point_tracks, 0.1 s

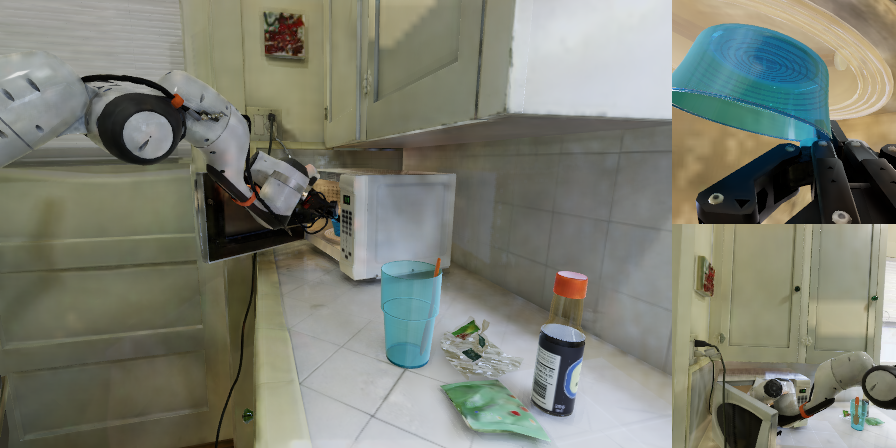R 3 -18 1107, 66 42 63, -72 11 68, 6. Camera 289, 0 -98 -18
0: (311.1, 201.4, 1.031)
1: (340.0, 218.0, 1.098)
2: (334.2, 218.9, 1.115)

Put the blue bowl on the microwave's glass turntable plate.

0: (311.9, 202.3, 1.032)
1: (340.0, 219.3, 1.099)
2: (335.5, 220.0, 1.113)
